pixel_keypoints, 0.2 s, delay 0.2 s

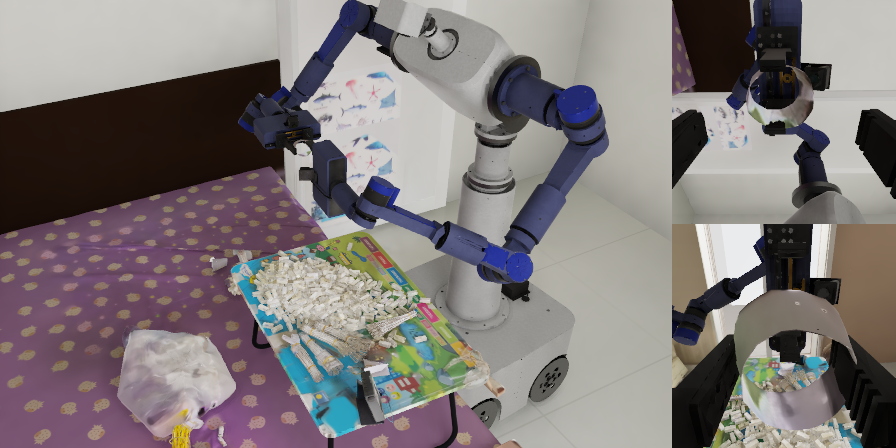R -81 -183 1736, 40 53 -75, -92 22 -33, 39. L -58 -155 1682, -40 -51 76, 1 -83 -56, 65. Camera 1452, 0 -83 -56

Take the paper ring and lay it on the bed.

R447409569464466595457467603 L496438502475376501476428503
